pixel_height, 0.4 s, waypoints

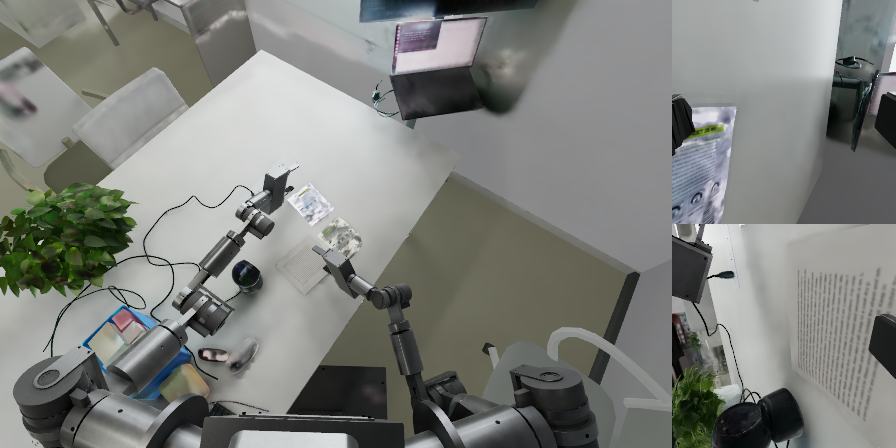R -43 1229 473, -60 50 62, 34 86 -37, 96. L -160 1222 806, 46 47 75, 24 -88 40, 96. Camera 1321, 1 90 44, 100 -1 0

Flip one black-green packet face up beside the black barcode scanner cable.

R326220094505504504500 L293178099500500500501
